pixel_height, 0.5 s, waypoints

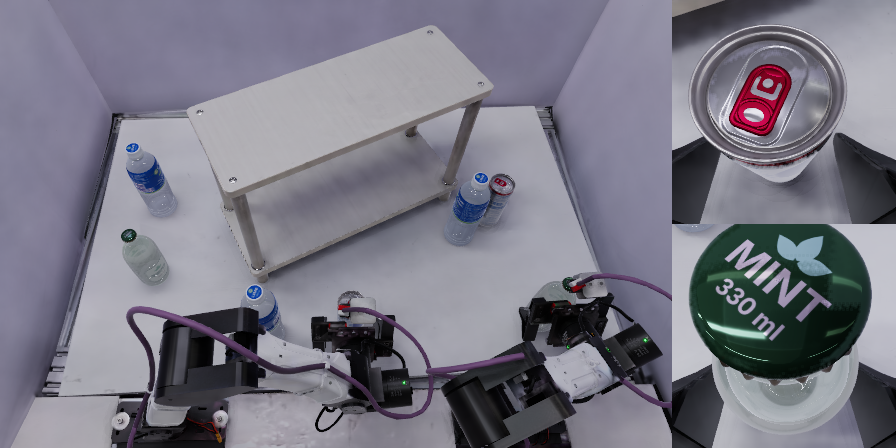R 415 889 363, -8 41 91, 100 1 9, 88. L 30 889 337, -3 30 95, 100 1 3, 88. Camera 942, 0 85 53, 100 0 0

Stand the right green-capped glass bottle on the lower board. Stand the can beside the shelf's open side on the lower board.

R547309051500500499500 L350321053500500500500
